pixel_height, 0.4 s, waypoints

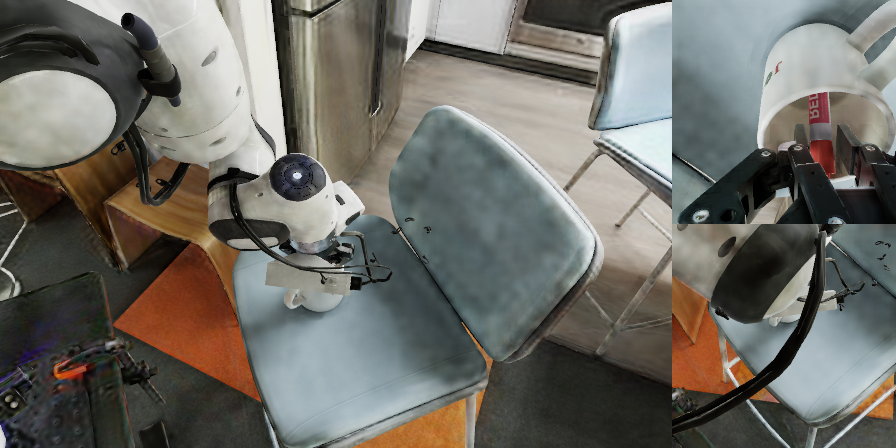R -35 696 565, 5 94 34, -98 -1 18, 30. Camera 783, -1 72 69, 100 1 0

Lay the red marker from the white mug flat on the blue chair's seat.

R321263086499500499500
